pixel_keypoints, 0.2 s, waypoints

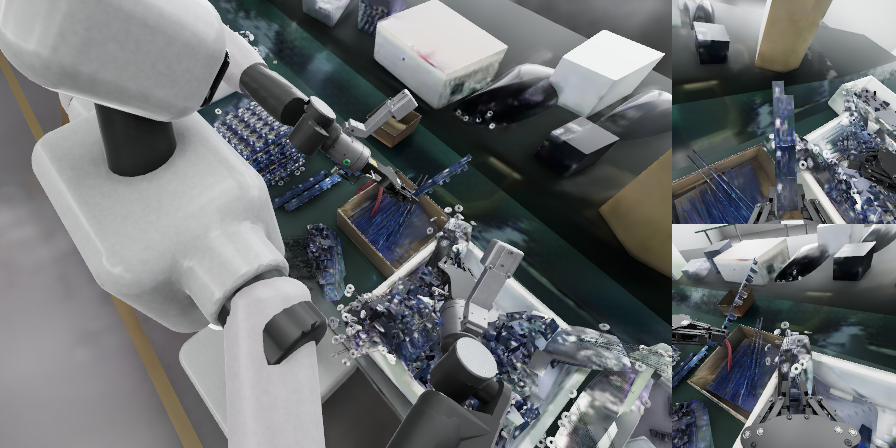R 237 73 682, 24 -49 84, 89 45 0, 13. L 158 -61 742, 77 47 43, 7 61 -79, 26. Camera 807, 0 -51 -86

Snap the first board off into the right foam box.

R633626518623566521632572519 L532413500574462514571454487
